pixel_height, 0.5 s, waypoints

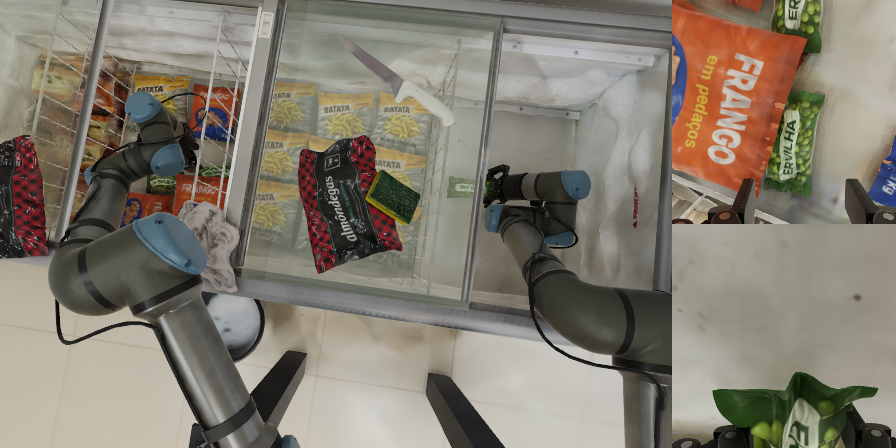R 375 1279 231, -53 84 10, -13 4 -99, 56. L -496 1173 321, 1 99 -12, -21 12 97, 62. Camera 1343, -6 99 10, 100 6 0

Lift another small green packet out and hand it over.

R477192037500500500460 L208166098499505491499
